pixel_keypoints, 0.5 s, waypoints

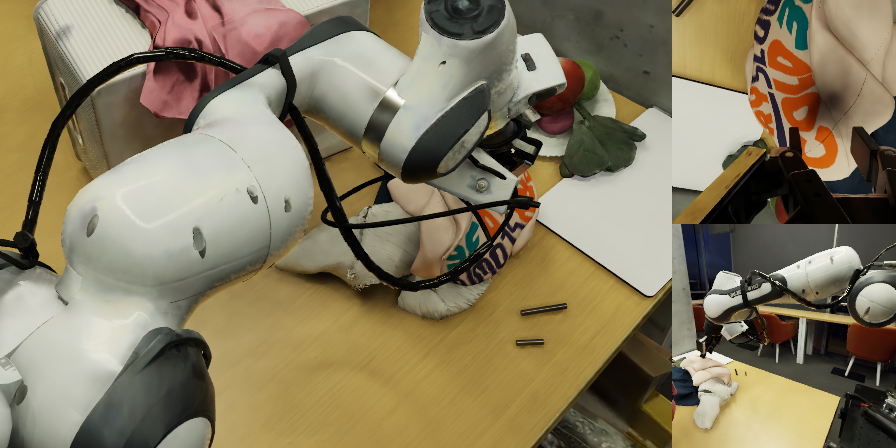R 173 -73 1097, 19 32 93, -88 -36 31, 42. Camera 947, 0 -64 -76

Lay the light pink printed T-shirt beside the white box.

R635355517661430517617407514
